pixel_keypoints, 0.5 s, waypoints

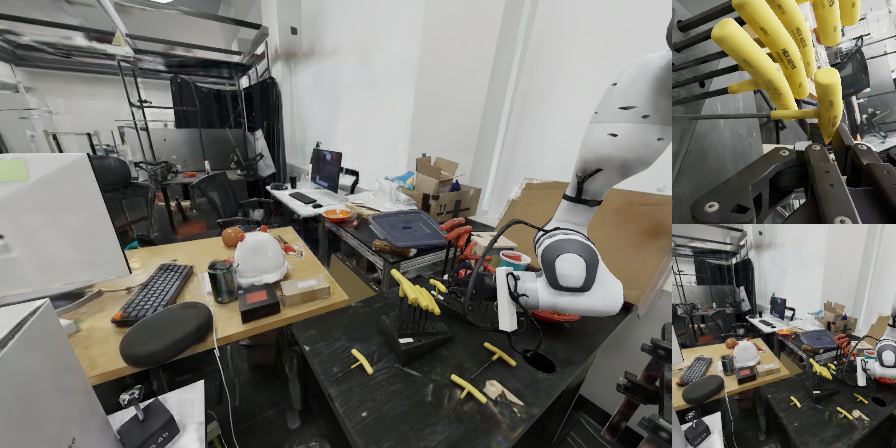R 297 169 702, -80 6 60, -1 -100 8, 13. Camera 569, 1 -93 -36

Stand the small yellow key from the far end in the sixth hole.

R646602523600599524599590522
